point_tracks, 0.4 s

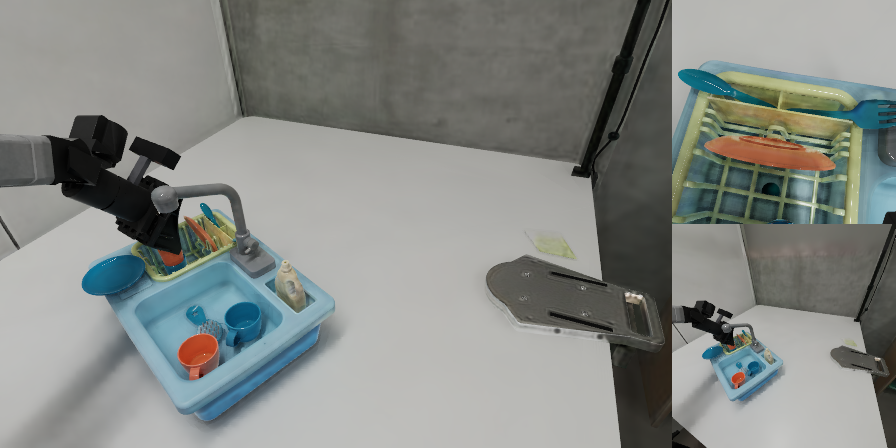R -297 38 715, 42 32 85, 80 32 -51, 38. Camera 565, -4 -82 -58
0: (106.6, 223.6, 0.613)
1: (158.3, 240.1, 0.730)
2: (177.6, 251.4, 0.700)

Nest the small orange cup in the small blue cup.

0: (111.2, 232.4, 0.624)
1: (162.2, 246.6, 0.740)
2: (179.9, 257.2, 0.713)
